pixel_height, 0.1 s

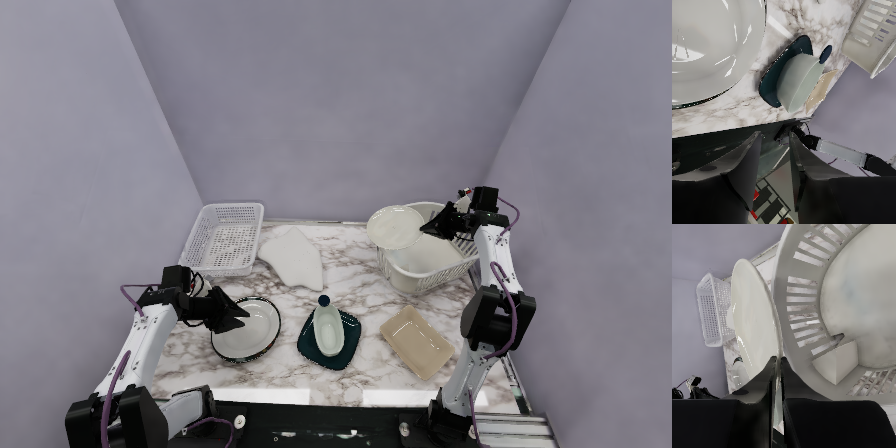R 300 625 612, -46 55 69, 70 71 -9, 4. L -248 726 352, 59 72 38, 51 -69 52, 29. Camera 902, 1 71 71, 100 -2 0

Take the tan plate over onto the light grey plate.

R411230269492486515496 L250302190506490509499
